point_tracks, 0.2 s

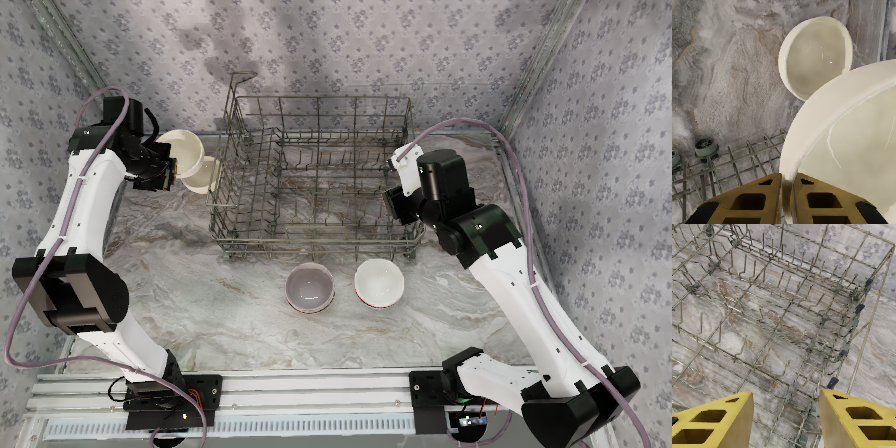R 124 -66 742, -27 -33 91, 89 -43 11, 34. L -367 -110 860, 5 7 100, 10 -99 7, 3. Camera 902, -1 -51 -86
0: (431.1, 207.7, 0.633)
1: (388.1, 195.7, 0.739)
2: (412.7, 183.8, 0.744)
10: (142.4, 162.2, 0.740)
11: (172.8, 169.7, 0.860)
12: (171.4, 180.0, 0.859)

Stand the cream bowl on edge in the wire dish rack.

0: (428.3, 205.1, 0.622)
1: (385.5, 193.8, 0.728)
2: (409.8, 180.5, 0.733)
10: (125.9, 158.5, 0.680)
11: (159.5, 154.7, 0.797)
12: (158.4, 164.3, 0.800)
